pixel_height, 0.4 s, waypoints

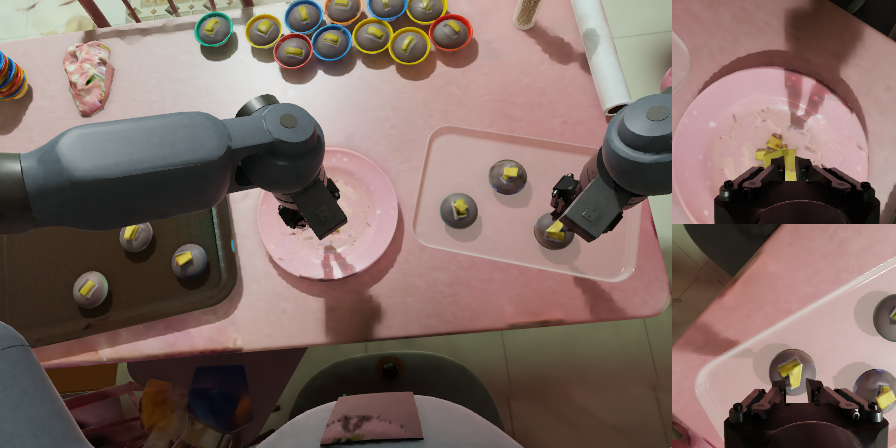R 265 804 207, 0 100 0, -74 0 67, 22. L -117 820 225, 0 100 -1, -83 -1 -55, 12. Camera 876, -10 96 26, 99 11 0

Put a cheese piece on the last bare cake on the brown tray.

R563209106501500500500 L274191106501468500496
